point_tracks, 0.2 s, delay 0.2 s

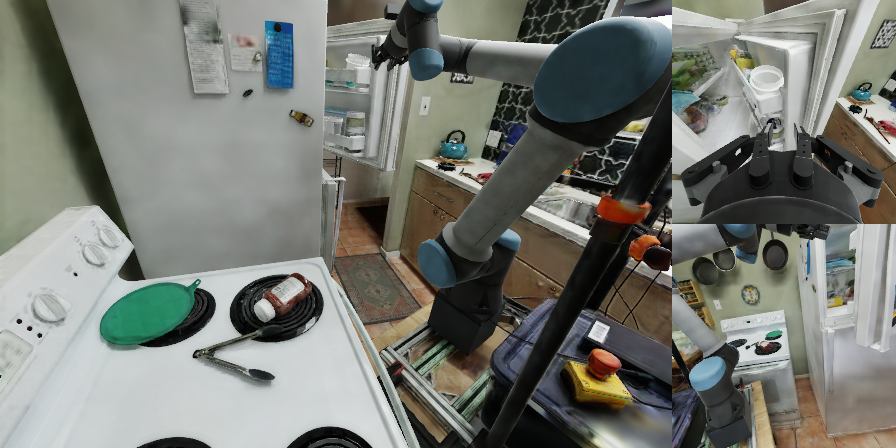R 158 -522 885, -17 -3 98, 99 -3 17, 34. Camera 539, 5 -89 -46
0: (398.5, 42.3, 0.767)
1: (376.1, 64.8, 0.881)
2: (391.7, 66.0, 0.890)

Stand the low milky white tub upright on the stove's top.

0: (397.8, 21.7, 0.743)
1: (374.6, 49.9, 0.856)
2: (390.6, 51.4, 0.866)
